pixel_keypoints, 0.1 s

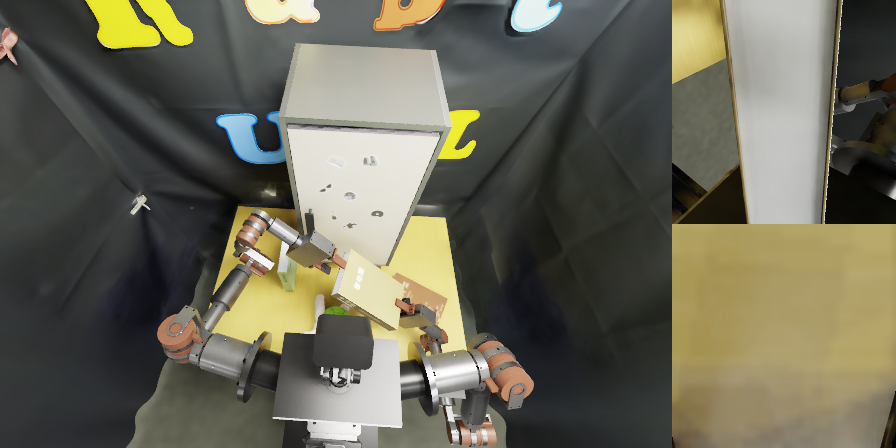R 206 287 1031, -75 -55 -37, -61 35 71, 39. L -5 138 929, 74 56 36, 61 -34 -72, 72. Camera 1396, 2 -51 -86

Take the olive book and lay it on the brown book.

R579641500562618504552621496 L470533498507557499490567499
